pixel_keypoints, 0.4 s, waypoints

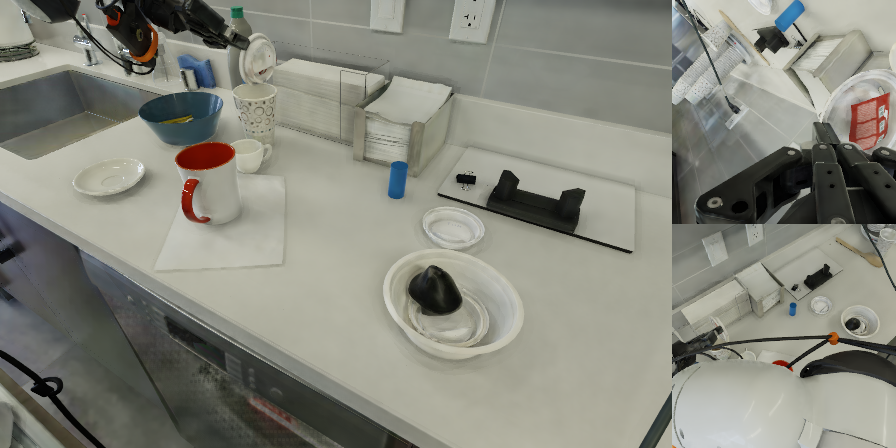R -166 -317 679, 90 44 3, -5 4 100, 2. Camera 396, 0 -78 -63

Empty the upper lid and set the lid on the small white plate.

R342208547401234531403243523
